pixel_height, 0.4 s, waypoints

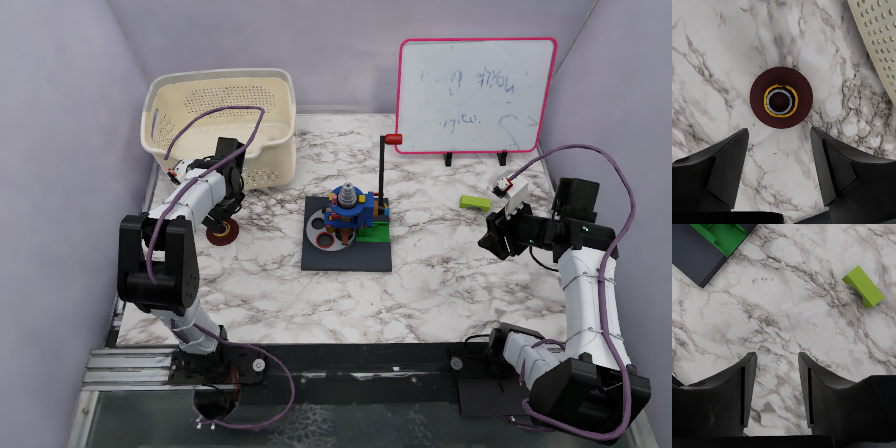R 332 764 406, -48 67 56, 76 0 65, 42. L -278 853 501, -48 84 25, 45 -1 89, 62. Camera 940, 1 87 49, 100 -1 0

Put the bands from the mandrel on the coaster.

R489235176500500500501 L219217084499500501500
